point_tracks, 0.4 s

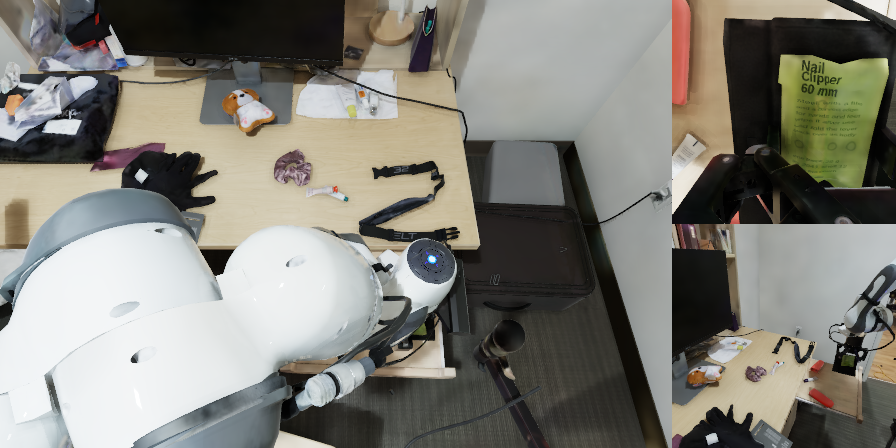R 125 203 895, -1 45 89, -1 89 -45, 67. Camera 928, 0 -45 -89
0: (405.1, 306.0, 0.788)
1: (395.3, 301.7, 0.914)
2: (397.4, 343.8, 0.875)

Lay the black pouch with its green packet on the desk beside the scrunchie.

0: (393.2, 289.9, 0.777)
1: (386.9, 297.0, 0.894)
2: (385.1, 319.7, 0.873)
